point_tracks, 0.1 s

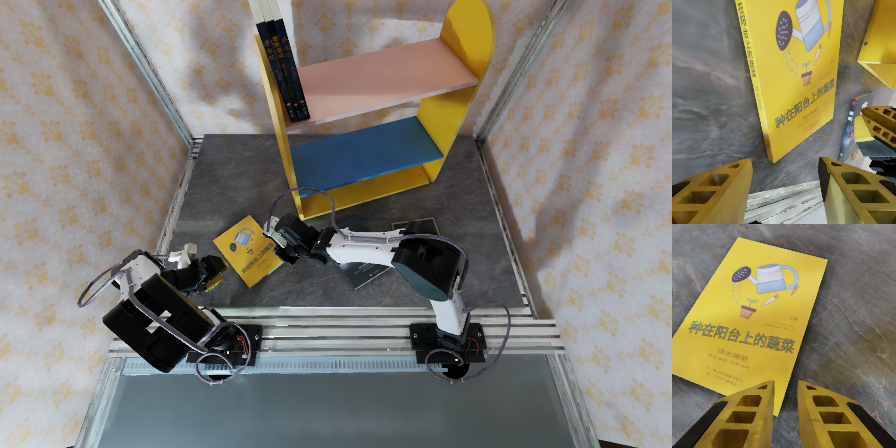R -165 64 862, -61 5 79, 48 -77 42, 14. L -324 137 815, 55 -2 83, 58 -71 -40, 45. Camera 854, 0 -48 -87
0: (301.2, 246.1, 0.766)
1: (277.4, 250.2, 0.855)
2: (283.8, 241.0, 0.869)
10: (178.5, 280.4, 0.715)
11: (226.1, 265.0, 0.802)
12: (216.5, 279.7, 0.828)

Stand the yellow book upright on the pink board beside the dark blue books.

0: (305.1, 237.9, 0.787)
1: (279.5, 245.7, 0.867)
2: (282.1, 240.0, 0.877)
10: (180.6, 283.9, 0.719)
11: (227.5, 267.5, 0.806)
12: (218.3, 282.5, 0.832)
